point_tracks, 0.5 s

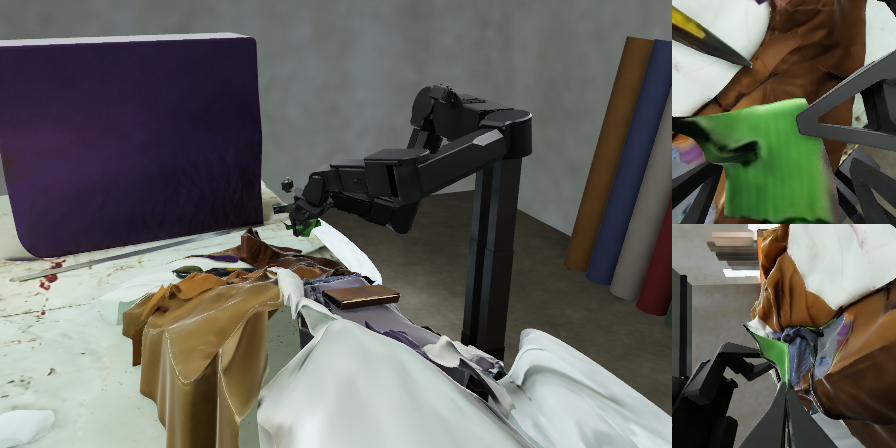R -110 -1 1924, -22 46 -86, 5 89 46, 0. L -87 4 1888, -30 75 59, 45 -43 78, 98. Camera 831, 0 -94 -34
0: (308.5, 205.7, 2.028)
1: (297.8, 220.6, 1.920)
2: (298.4, 226.8, 1.929)
10: (317.6, 192.4, 1.818)
11: (315.3, 216.5, 1.934)
12: (295.2, 234.4, 1.842)

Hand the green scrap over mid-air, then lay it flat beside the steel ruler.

0: (308.9, 204.9, 2.027)
1: (298.1, 219.9, 1.919)
2: (298.6, 226.0, 1.928)
10: (319.2, 188.5, 1.807)
11: (316.3, 213.1, 1.924)
12: (296.5, 231.2, 1.829)
